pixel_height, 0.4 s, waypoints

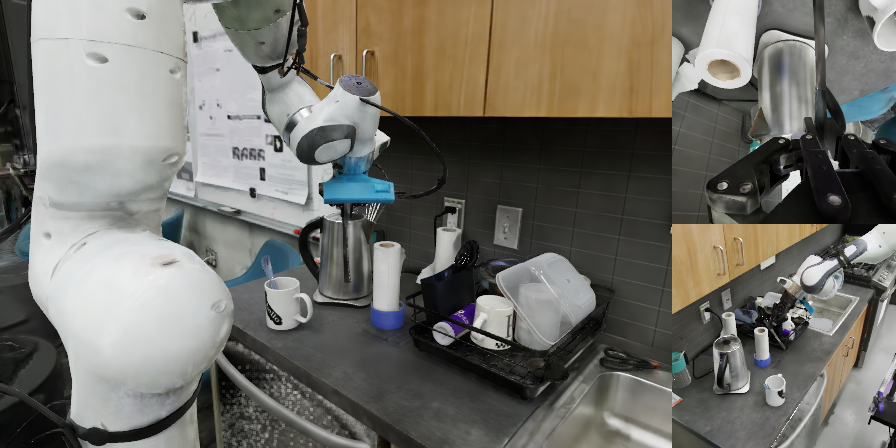R 22 224 987, -5 78 62, -100 -2 -5, 16. Camera 520, 0 25 97, 100 1 0

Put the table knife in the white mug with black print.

R332213290496487497484
